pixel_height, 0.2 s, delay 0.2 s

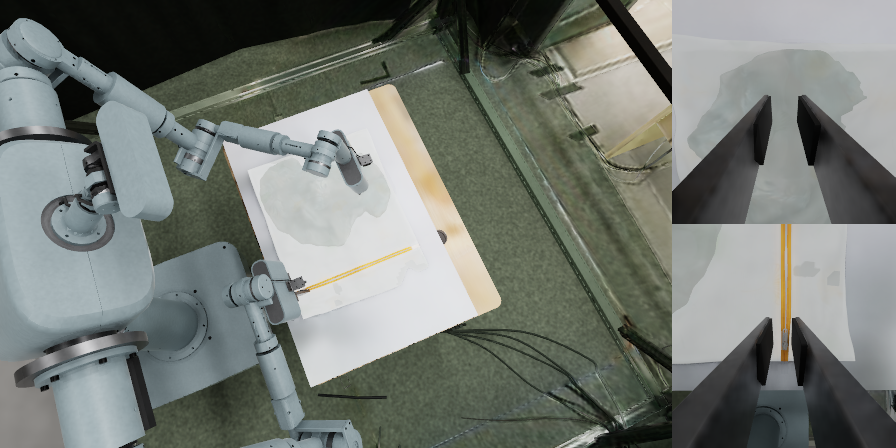R -101 1123 141, 39 91 16, 38 0 -93, 18. L 62 1092 461, 27 96 11, 37 0 -93, 25. Camera 1168, -1 96 28, 100 1 0

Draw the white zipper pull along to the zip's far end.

R303289038500500500499 L359178068500501500499
